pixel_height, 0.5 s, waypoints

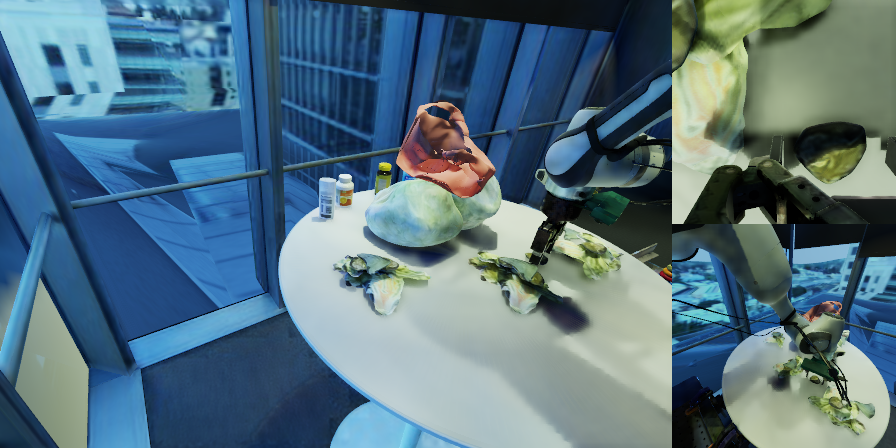R 519 429 656, 0 100 0, -74 0 -68, 76. Camera 444, 2 48 88, 100 -5 0

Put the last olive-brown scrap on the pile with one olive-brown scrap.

R539259007500500500497
